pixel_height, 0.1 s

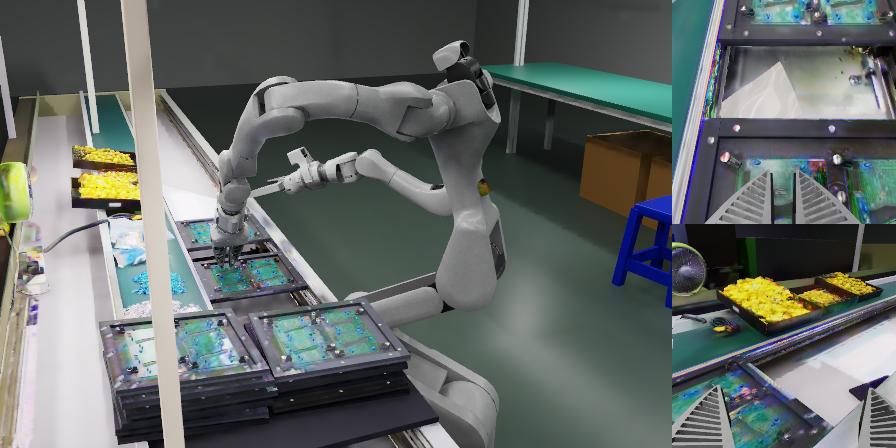R -247 698 2251, -86 33 38, 40 -2 92, 118. L -310 795 1859, -17 85 49, 94 0 33, 17. Base. Camera 806, 0 34 94, 100 0 0

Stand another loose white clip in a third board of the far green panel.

R261189108500500500500 L225263011500499499501 B500500500
